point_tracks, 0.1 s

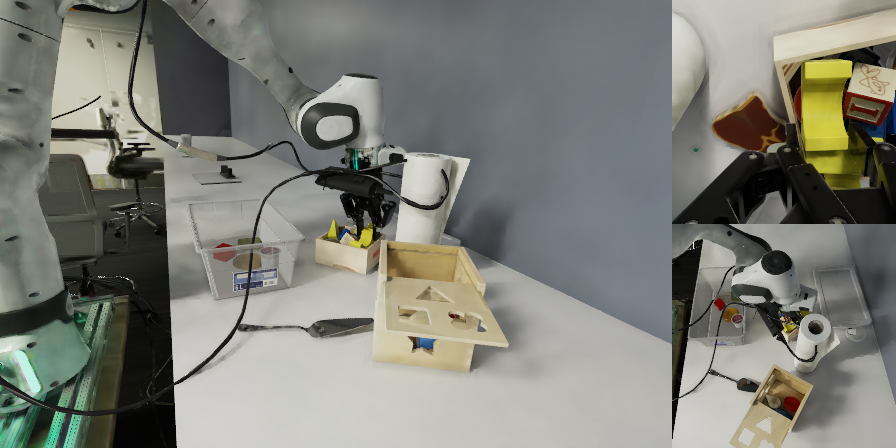R 77 21 820, 9 87 49, -79 -24 57, 42. Camera 351, 4 -95 -31
0: (366.4, 185.9, 0.761)
1: (379.8, 236.1, 0.802)
2: (357.9, 229.4, 0.837)

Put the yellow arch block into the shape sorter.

0: (365.8, 185.6, 0.760)
1: (372.0, 233.6, 0.812)
2: (364.2, 231.3, 0.824)
